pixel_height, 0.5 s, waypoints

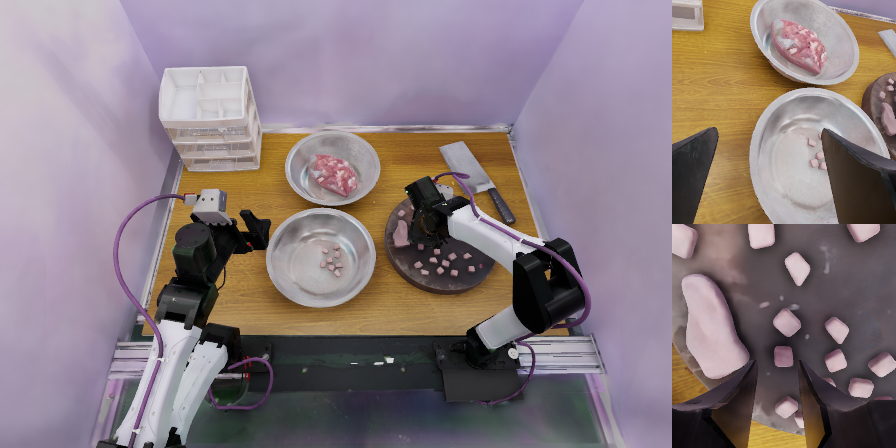R 233 892 461, 11 90 42, 97 1 -26, 33. L -195 717 417, 24 25 94, 94 -30 -16, 86. Camera 965, 0 87 50, 100 0 0

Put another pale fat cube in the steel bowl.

R421243057497501499501 L249222247500500500500
